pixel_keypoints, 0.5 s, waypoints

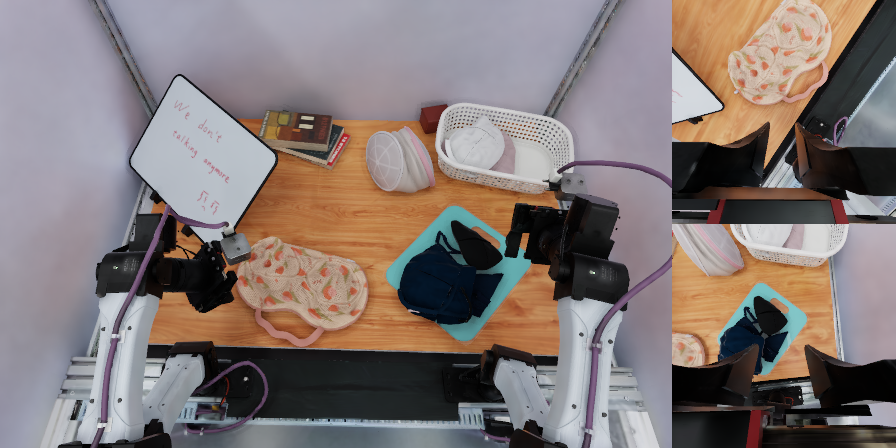R 375 30 807, 10 -32 94, 99 9 -8, 76. L -213 125 818, 56 13 82, 49 74 -46, 37. Camera 955, -1 -51 -86

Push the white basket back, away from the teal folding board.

R719590465664547472720555473 L338595499398616497385577501
